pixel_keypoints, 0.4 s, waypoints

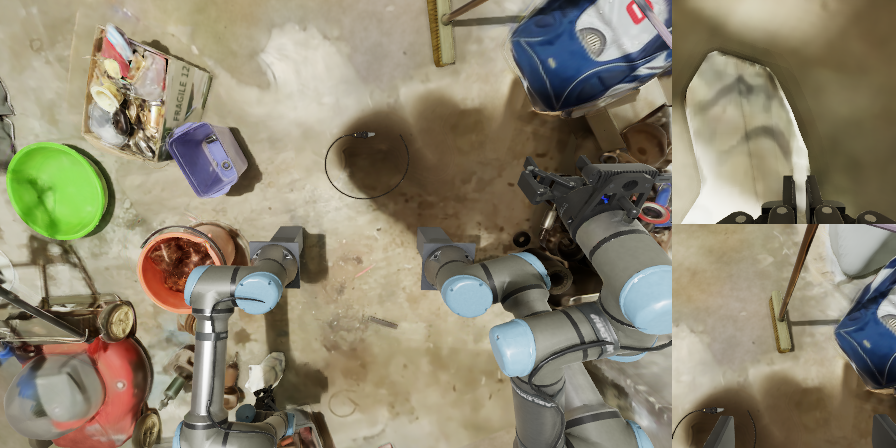R 388 -114 642, 2 -70 71, 100 -1 -4, 87. L -294 742 1622, 17 -33 93, 59 79 18, 9. Camera 1442, -5 26 -97

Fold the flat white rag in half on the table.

L422777494433746492431742494
